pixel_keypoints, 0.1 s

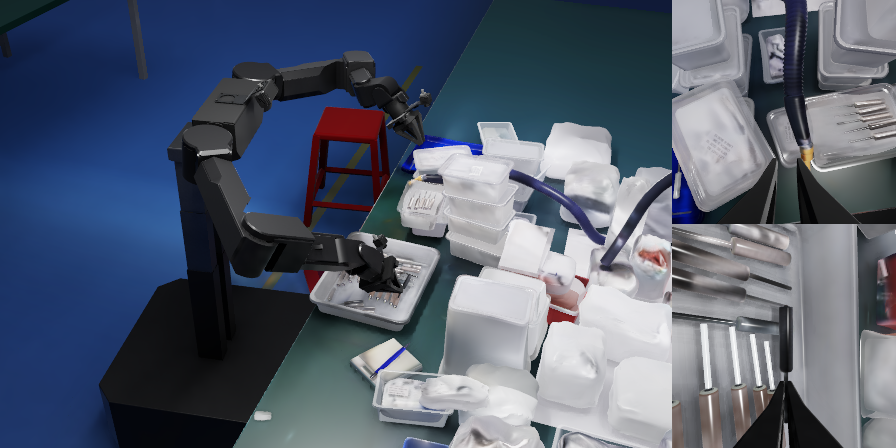R 157 161 1928, 67 51 54, 72 -30 -62, 2. L 233 -233 2151, 59 79 17, -46 50 -73, 15. Base. Camera 1248, 0 -83 -56

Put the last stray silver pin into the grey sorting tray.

R532563501561598499566596502 L559323500580380499587370501
